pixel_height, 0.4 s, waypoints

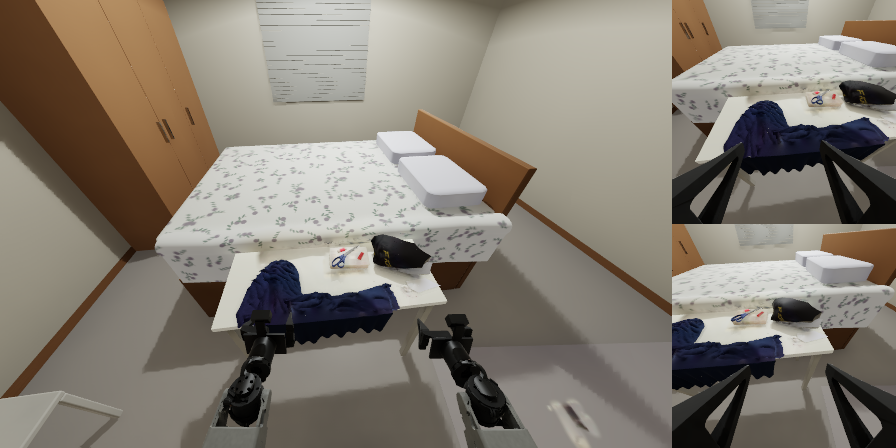R 291 628 293, -2 36 93, 100 1 2, 89. L -182 606 298, 0 32 95, 100 1 0, 89. Base. Camera 879, 0 64 77, 100 0 0

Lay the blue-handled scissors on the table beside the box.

R435323251500500500500 L275317273500500500499 B520498501
